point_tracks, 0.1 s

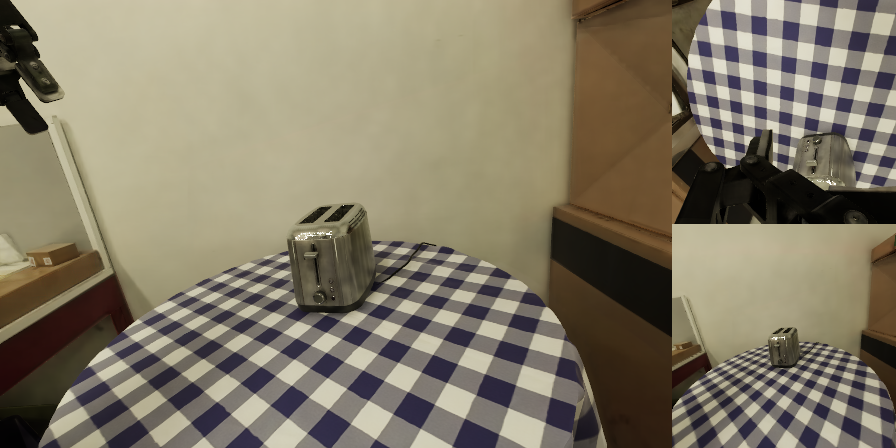R -311 -114 358, 46 84 30, -74 17 65, 88. Camera 378, -16 -95 -28
0: (-40.8, 3.9, 0.321)
1: (58.0, 98.2, 0.323)
2: (40.4, 136.0, 0.393)

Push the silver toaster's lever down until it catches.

0: (-23.4, 13.0, 0.329)
1: (69.4, 113.5, 0.345)
2: (56.1, 135.4, 0.388)
